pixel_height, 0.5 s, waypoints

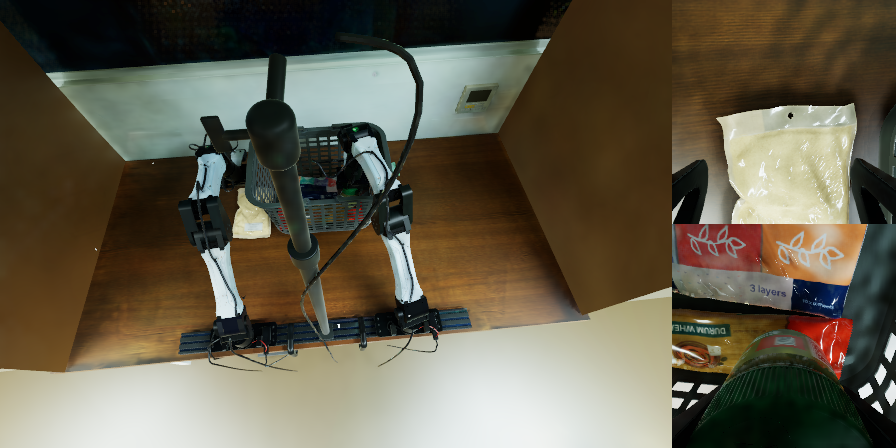R 34 879 595, -13 98 -12, 99 13 4, 67. L -350 918 667, 11 95 29, 99 -11 1, 84. Camera 1014, -1 88 47, 100 1 0

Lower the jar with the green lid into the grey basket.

R349195129497499503489 L243184092499498504501
